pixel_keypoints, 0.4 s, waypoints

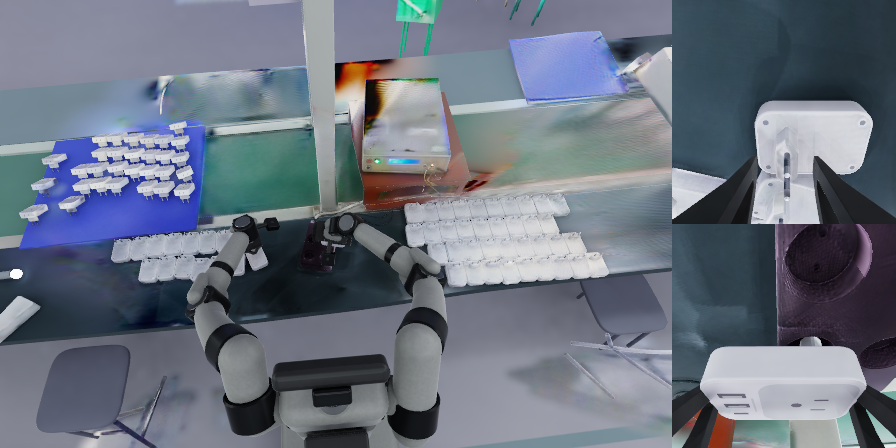R -7 44 1372, 7 21 98, -99 -11 9, 82. L -290 82 1384, 2 53 85, 45 75 -48, 37. Camera 1255, -2 -54 -84

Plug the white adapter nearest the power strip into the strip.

R495512506506523506489520504 L410510505421549503414526506
